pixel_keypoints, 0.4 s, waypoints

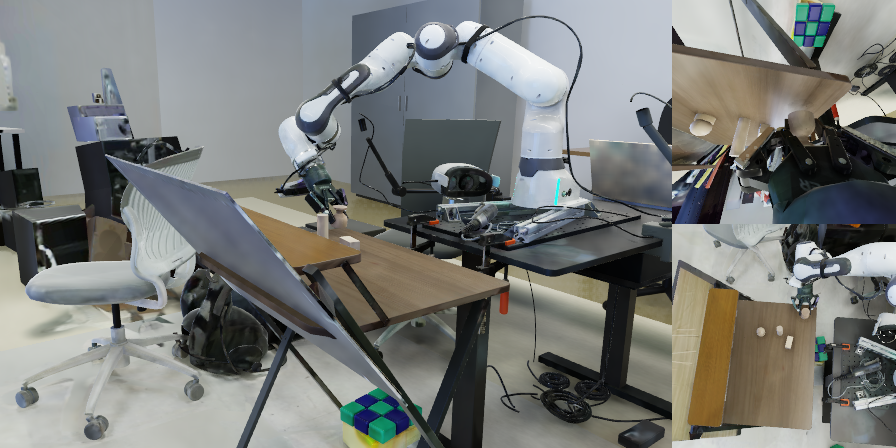R 6 -15 1613, 44 84 -31, 72 -12 69, 48. Camera 391, 0 -97 -22

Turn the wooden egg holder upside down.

R486457497502508504508506486
